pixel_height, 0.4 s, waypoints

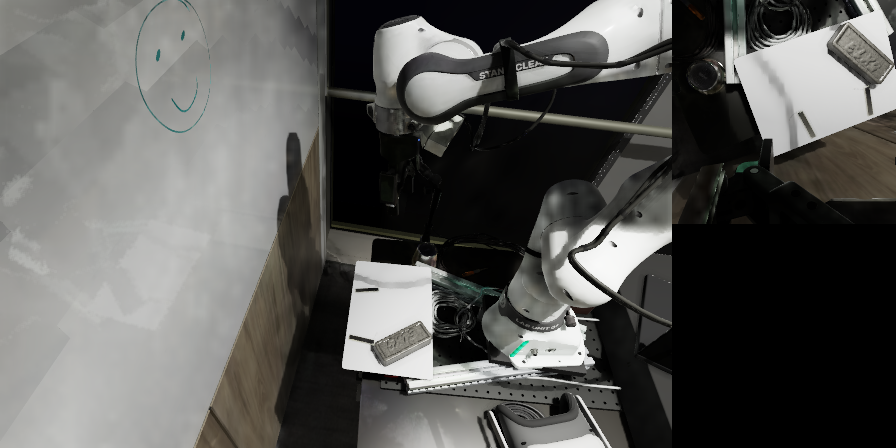R 136 596 590, 11 97 -23, -45 -16 -88, 88. Camera 936, 0 75 67, 100 0 0

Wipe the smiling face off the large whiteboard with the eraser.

R400222318502485497500
